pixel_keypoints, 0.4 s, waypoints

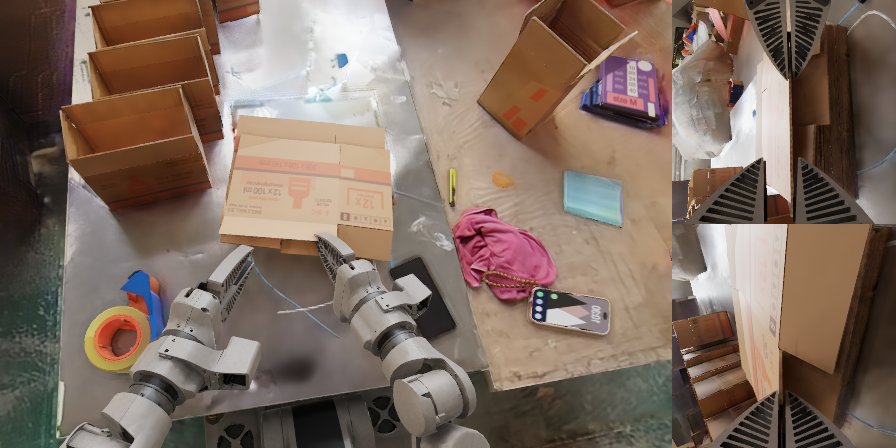R -24 28 798, -44 -56 70, -10 81 58, 2. L -145 57 722, 27 -59 76, -11 77 63, 24. Camera 903, 9 -37 -92

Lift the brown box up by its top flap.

R520579476487510485487522480 L378629504414560501413534505
